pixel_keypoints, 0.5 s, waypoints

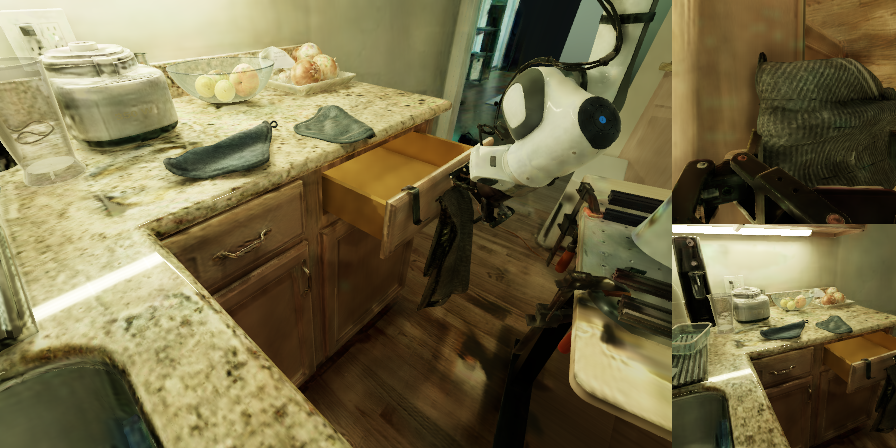R 297 -43 748, -17 28 95, 59 80 -13, 88. Camera 261, 0 -81 -59

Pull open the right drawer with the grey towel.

R694461434640465447673521439
